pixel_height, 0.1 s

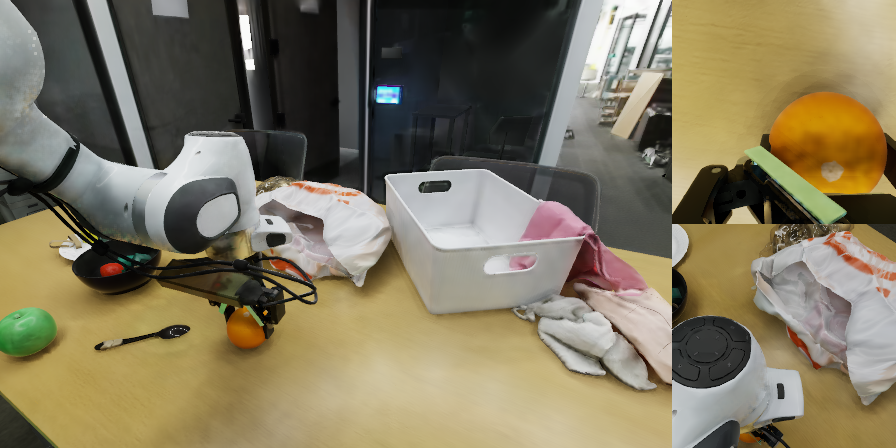R -164 435 438, 0 100 0, -93 0 37, 75. Camera 455, -1 46 89, 100 3 0

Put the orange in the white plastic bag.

R249330019500500500460
